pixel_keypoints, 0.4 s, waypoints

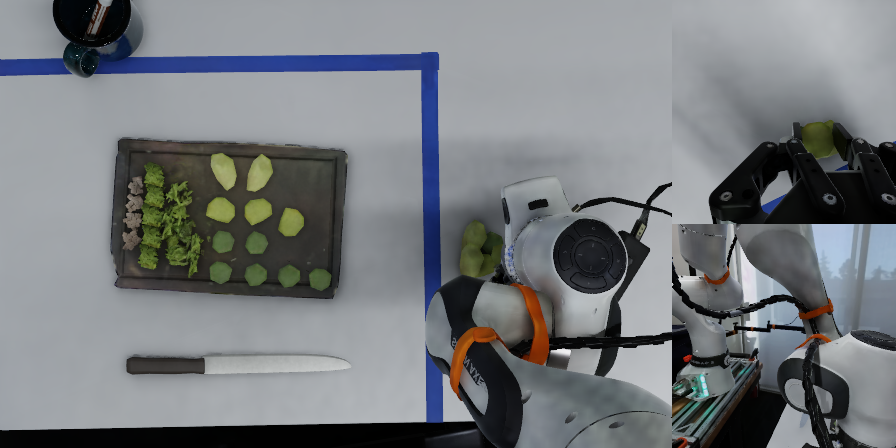R 237 45 1070, 1 5 100, -55 84 -3, 38. Camera 1117, 0 -7 -100

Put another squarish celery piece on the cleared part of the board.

R627534490618533491605543492
